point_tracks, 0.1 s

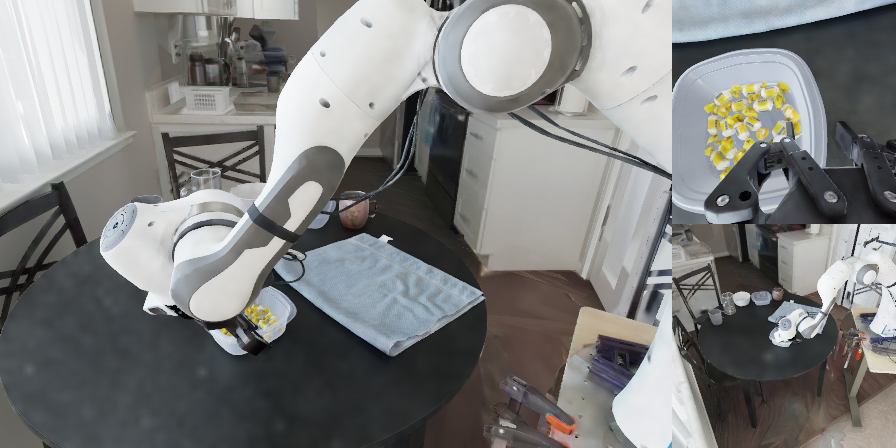R -140 205 777, 38 59 72, 57 46 -68, 49. Camera 550, 2 -91 -41
0: (219.9, 308.2, 0.691)
1: (249.6, 326.1, 0.800)
2: (267.1, 350.7, 0.753)

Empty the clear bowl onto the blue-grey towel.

0: (220.4, 307.5, 0.691)
1: (250.0, 325.3, 0.800)
2: (267.6, 350.0, 0.753)
